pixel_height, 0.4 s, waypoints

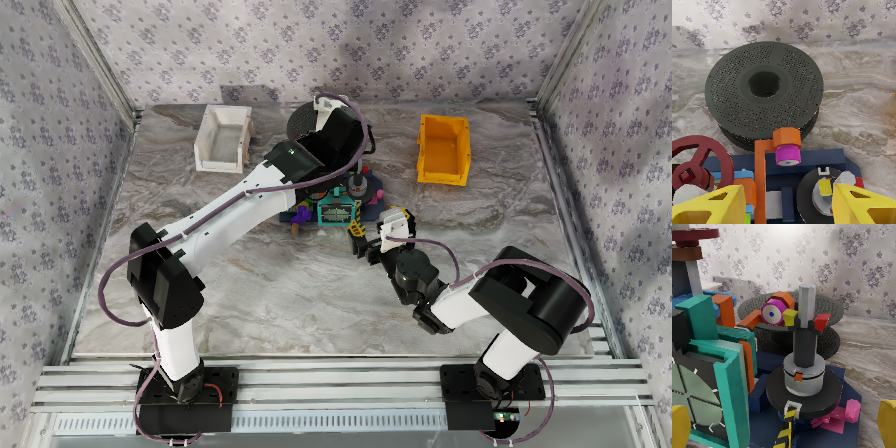R 68 802 468, -36 6 93, 93 -1 36, 79. L -17 673 568, 4 57 82, 100 0 -5, 34. Camera 947, -1 87 49, 100 1 0

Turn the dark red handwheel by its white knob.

R374219144500500500501 L321146271503465503499
